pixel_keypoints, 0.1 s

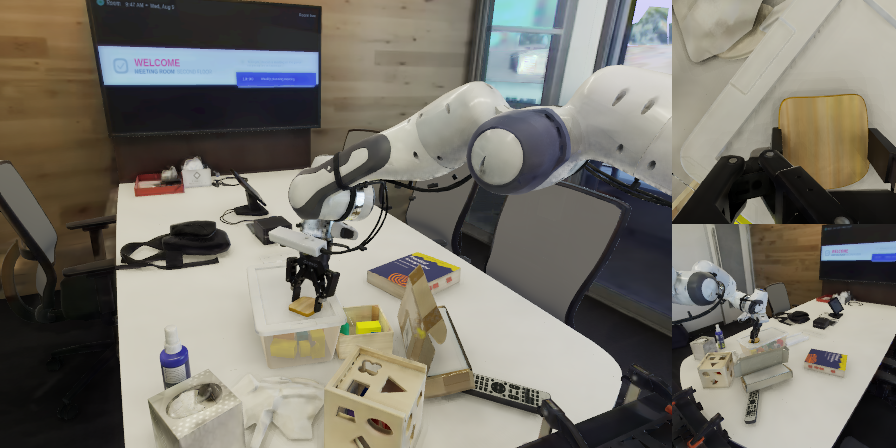R -70 187 994, -17 97 15, -80 -23 56, 63. Camera 643, 2 -94 -34

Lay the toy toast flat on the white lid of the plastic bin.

R478546500477624511463615489
